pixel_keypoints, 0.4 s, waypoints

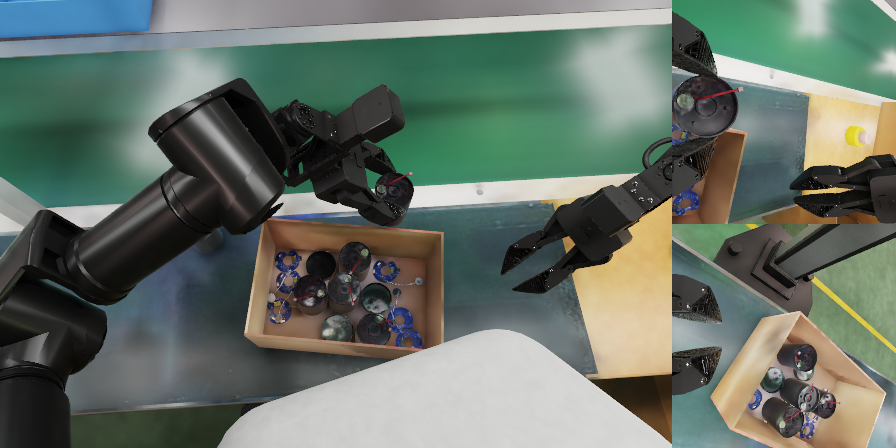R 271 82 686, -53 57 63, -48 -81 33, 23. L 93 -48 692, 66 19 72, 14 92 -37, 59. Camera 861, 0 -38 -93

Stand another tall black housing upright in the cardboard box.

R744515500684596501669565499 L539498456589572453589504451
